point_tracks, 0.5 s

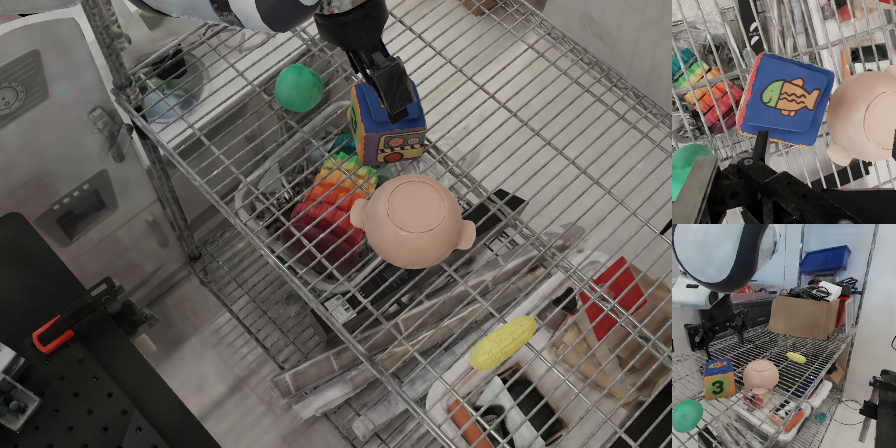R 51 -150 865, 28 48 83, 42 71 -56, 88. Camera 852, 0 -44 -90
0: (352.5, 18.7, 0.765)
1: (359.7, 65.1, 0.895)
2: (402.8, 123.1, 0.834)

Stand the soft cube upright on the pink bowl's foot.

0: (387.8, -0.4, 0.768)
1: (377.1, 39.0, 0.899)
2: (404.1, 110.5, 0.850)
